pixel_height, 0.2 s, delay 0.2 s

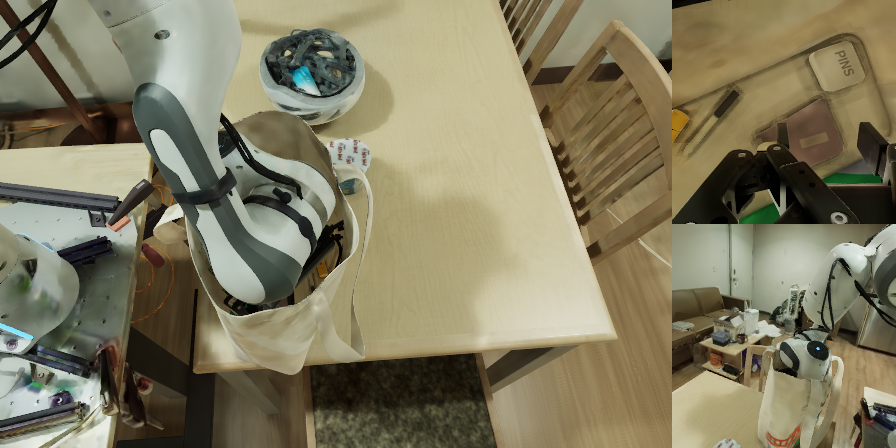R -111 779 258, 11 96 -25, -62 -13 -77, 55. Camera 852, -1 88 47, 100 1 0

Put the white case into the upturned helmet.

R279315060494492501499
